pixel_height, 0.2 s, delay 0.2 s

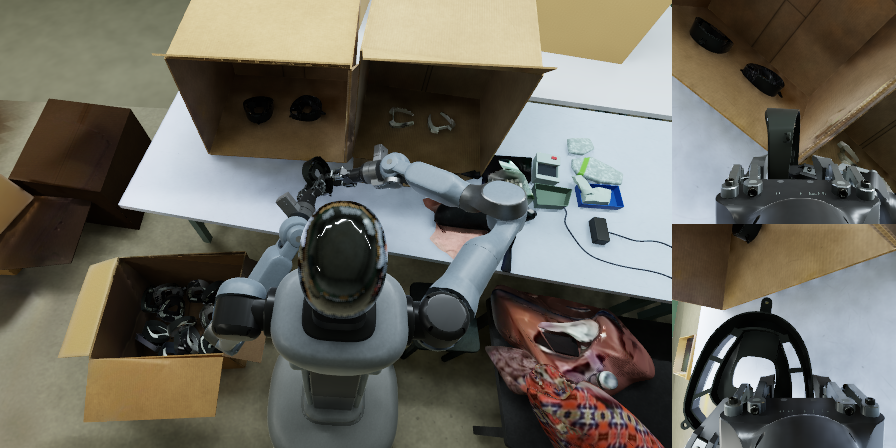R -22 1124 761, -75 62 25, 64 77 2, 40. L -56 1068 731, 16 40 90, 77 -62 13, 50. Camera 1242, 1 89 46, 100 -1 0

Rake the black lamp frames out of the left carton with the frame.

R326181118500500500460 L314183160497498499499
